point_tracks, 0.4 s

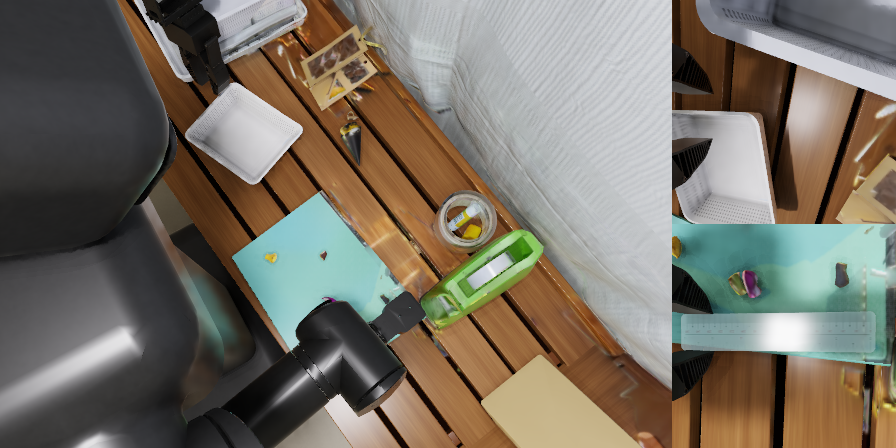R 20 233 1061, -1 24 97, 63 76 -18, 30. L -220 -249 1109, 12 56 82, 74 49 -45, 37. Camera 1104, 0 -23 -97
0: (350.8, 359.7, 0.944)
1: (338.8, 350.4, 1.065)
2: (357.5, 374.1, 1.056)
10: (190.2, 27.1, 1.011)
11: (222.1, 89.4, 1.096)
12: (200.7, 76.6, 1.122)

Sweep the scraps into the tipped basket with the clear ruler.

0: (350.7, 358.9, 0.945)
1: (344.0, 357.2, 1.063)
2: (352.1, 366.1, 1.059)
10: (190.4, 31.8, 1.018)
11: (221.7, 93.3, 1.104)
12: (200.8, 80.6, 1.129)
